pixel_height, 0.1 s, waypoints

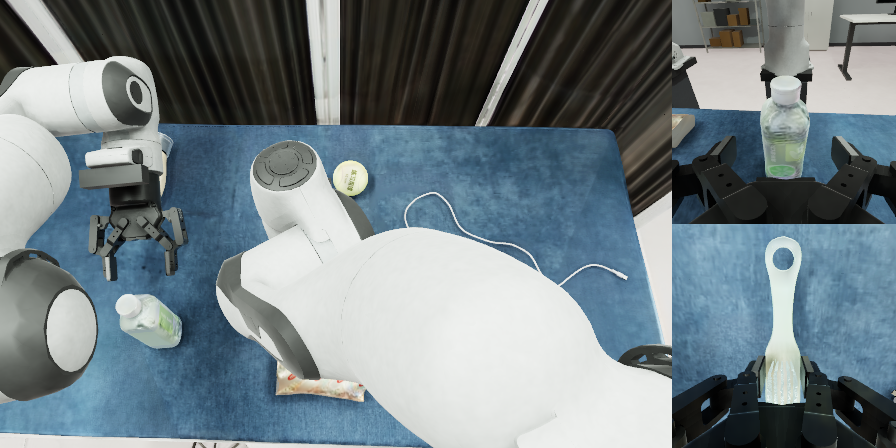R -64 777 258, 0 100 -1, 100 0 3, 30. L -320 727 229, 9 34 -94, -100 4 -8, 85. Camera 843, -2 92 39, 100 2 0

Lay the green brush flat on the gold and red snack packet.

R312276079501473500470 L141274117500499499500
